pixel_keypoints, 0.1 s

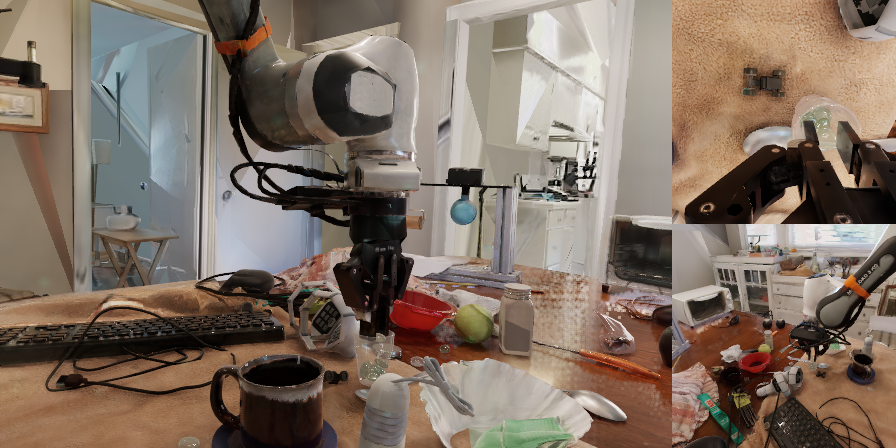R 49 130 571, -3 100 7, 67 -3 74, 18. Camera 249, 4 -100 -9

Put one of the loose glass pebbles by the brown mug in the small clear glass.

R544507500534650516543645492
